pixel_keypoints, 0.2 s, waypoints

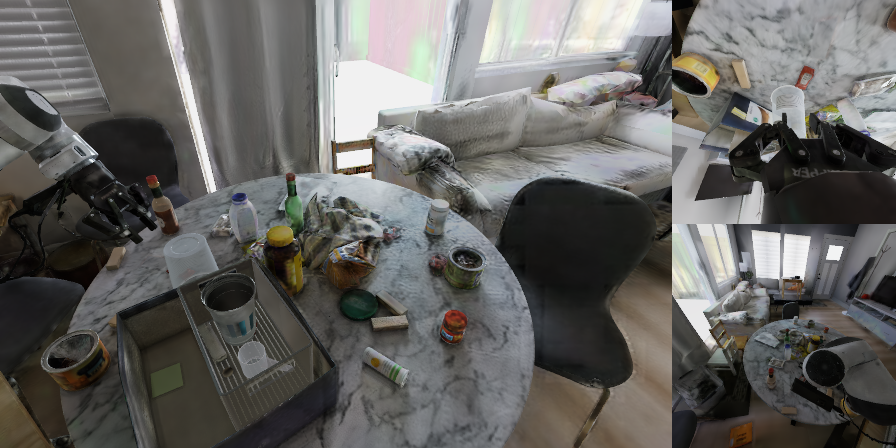R -418 18 715, 52 75 40, 22 -57 79, 45. Camera 584, 0 -81 -59

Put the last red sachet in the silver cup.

R279464589306539568329512567
